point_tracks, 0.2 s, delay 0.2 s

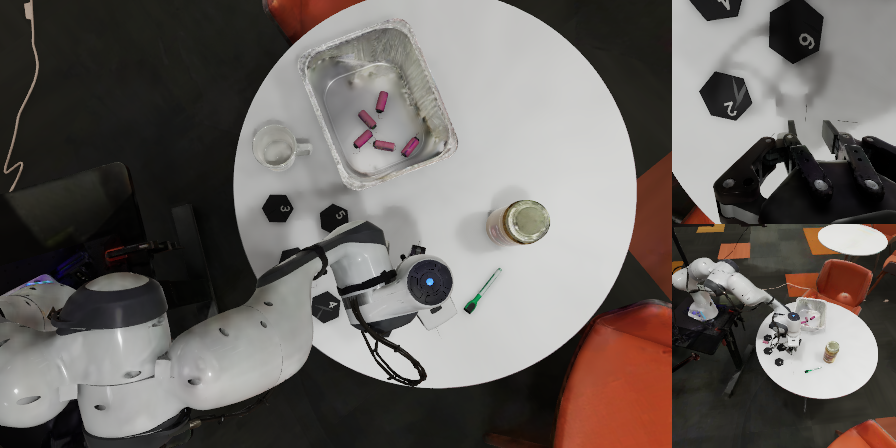R 150 117 1147, 2 9 100, 25 -97 8, 37. Camera 1207, 0 -9 -100
0: (413.3, 280.1, 1.027)
1: (403.3, 292.3, 1.145)
2: (409.8, 266.1, 1.149)

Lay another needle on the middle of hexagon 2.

0: (413.0, 276.5, 1.037)
1: (401.9, 289.6, 1.154)
2: (408.4, 264.0, 1.160)
